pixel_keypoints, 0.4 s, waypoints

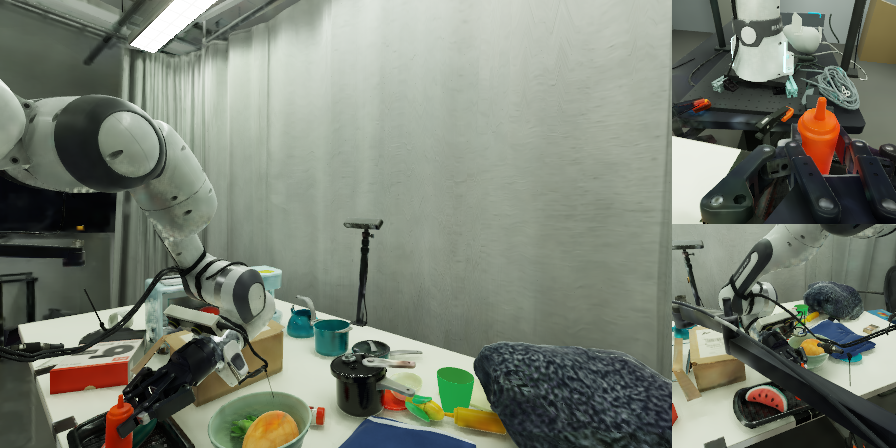R -334 308 511, -48 34 -81, -87 -5 49, 35. Camera 429, 1 -100 -3

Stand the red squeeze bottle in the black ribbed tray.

R349713498287797513280789480
